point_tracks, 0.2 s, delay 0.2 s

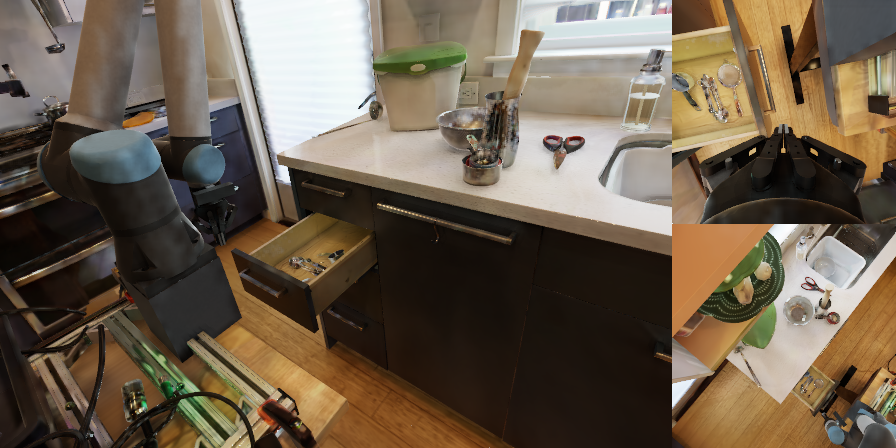R -305 37 947, 11 89 44, -80 34 -49, 1. Camera 369, -13 -85 -51
0: (208.2, 195.8, 0.895)
1: (224.2, 236.4, 0.953)
2: (216.6, 239.3, 0.942)

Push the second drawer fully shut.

0: (209.7, 215.4, 0.927)
1: (230.8, 255.4, 0.962)
2: (223.8, 258.6, 0.953)
